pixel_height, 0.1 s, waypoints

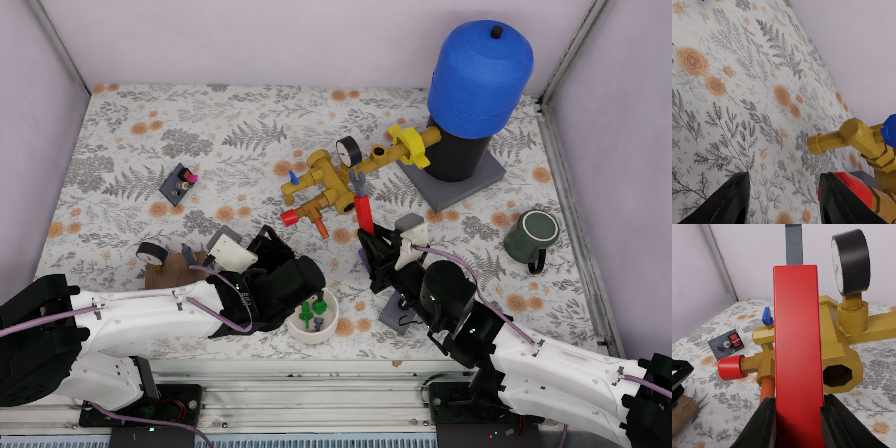R 85 737 400, -57 10 82, 82 19 54, 18. L -101 795 418, -14 39 91, 54 -74 40, 35. Camera 956, 3 87 49, 100 -4 0

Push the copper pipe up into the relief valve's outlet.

R369233220500500500482 L270232176501521504507
